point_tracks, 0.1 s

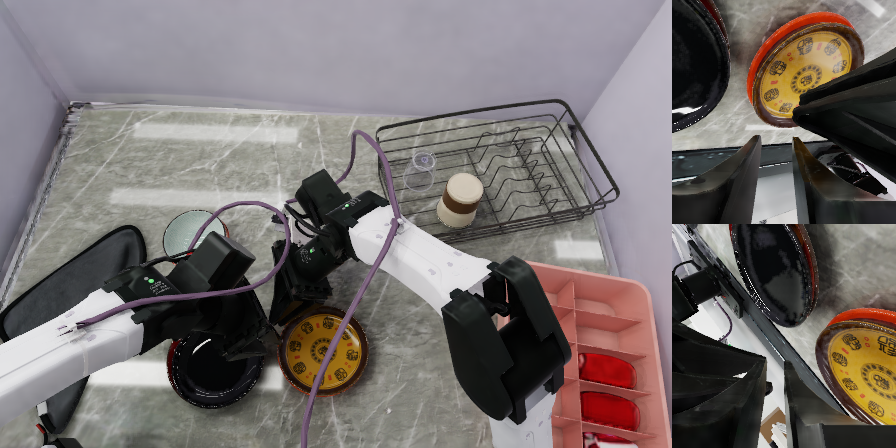R -91 139 748, -70 56 45, 63 18 76, 16. L -105 174 723, 35 28 90, 81 -57 -14, 28. Camera 827, 2 -49 -87
0: (331.3, 273.8, 0.695)
1: (269.2, 312.7, 0.735)
2: (285.9, 313.7, 0.762)
10: (221.5, 333.4, 0.615)
11: (278.9, 330.8, 0.720)
12: (253.8, 348.0, 0.726)

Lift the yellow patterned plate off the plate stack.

0: (373.4, 276.8, 0.656)
1: (303.5, 294.6, 0.717)
2: (320.2, 301.0, 0.739)
10: (222.0, 335.8, 0.614)
11: (278.0, 335.5, 0.719)
12: (252.2, 352.2, 0.724)
